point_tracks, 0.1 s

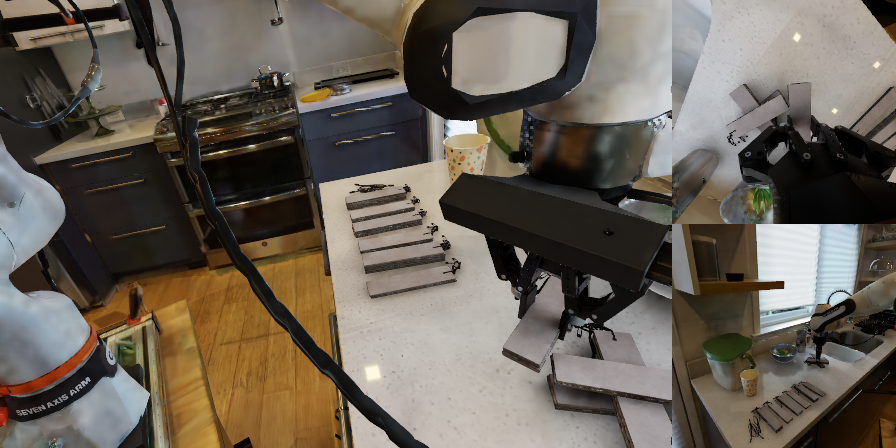R 219 96 379, 15 85 51, -63 -32 71, 36. Camera 369, -17 -85 -49
0: (566.8, 218.2, 0.317)
1: (575.0, 330.4, 0.359)
2: (519.7, 303.6, 0.399)

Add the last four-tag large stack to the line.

0: (515.9, 203.1, 0.335)
1: (515.2, 305.8, 0.386)
2: (499.3, 296.0, 0.402)
